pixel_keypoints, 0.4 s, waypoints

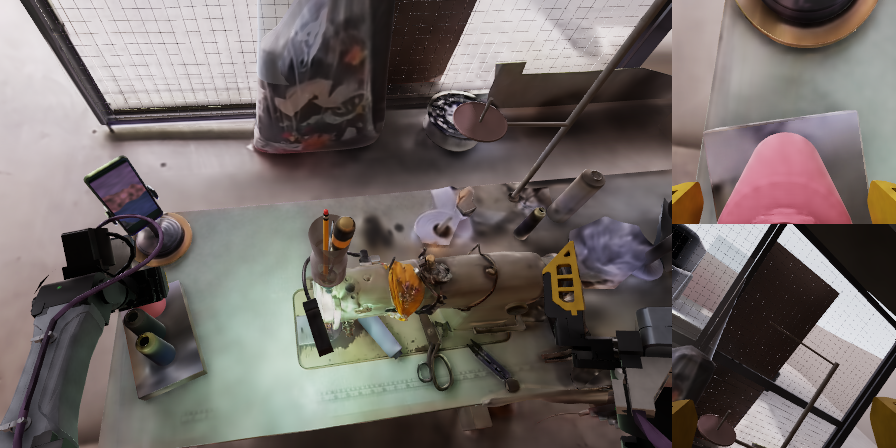R 235 21 302, -2 -98 20, 84 -13 -54, 76. L -390 126 753, -18 10 98, 95 -23 20, 70. Camera 852, 5 -51 -86

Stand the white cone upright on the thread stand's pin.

R826785500724547504872531496 L269603423324589437269607434
